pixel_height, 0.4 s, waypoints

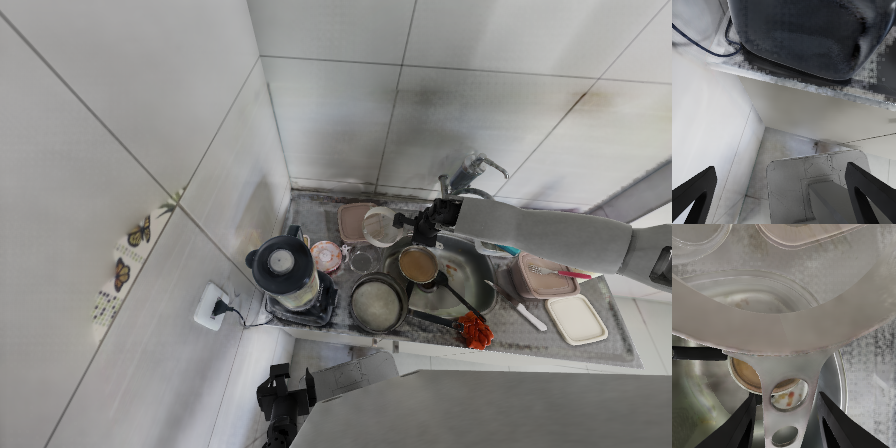R 270 769 383, -7 99 15, 27 -13 95, 44. L -125 778 -19, -8 76 64, 99 -1 13, 89. Base. Head -15 61. Camera 1035, 0 87 49, 100 0 0

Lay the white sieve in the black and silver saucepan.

R438264231491553493456 L290376257500500500499 B500500500
